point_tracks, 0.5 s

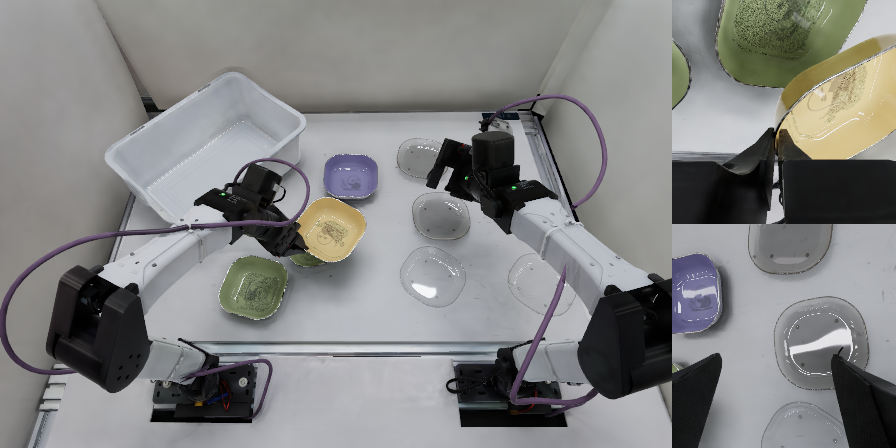R 246 -95 835, -5 -39 92, 95 25 16, 83. L -75 46 828, 33 20 92, 64 -76 -7, 5. Camera 856, -2 -51 -86
0: (471.1, 198.2, 0.725)
1: (428.4, 173.4, 0.827)
2: (471.6, 186.4, 0.844)
10: (273.8, 236.1, 0.717)
11: (304.3, 241.1, 0.827)
12: (296.9, 249.9, 0.828)

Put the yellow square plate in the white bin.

0: (471.1, 198.1, 0.725)
1: (428.4, 173.3, 0.827)
2: (471.6, 186.3, 0.843)
10: (269.3, 227.7, 0.709)
11: (302.0, 232.8, 0.818)
12: (296.2, 240.2, 0.820)
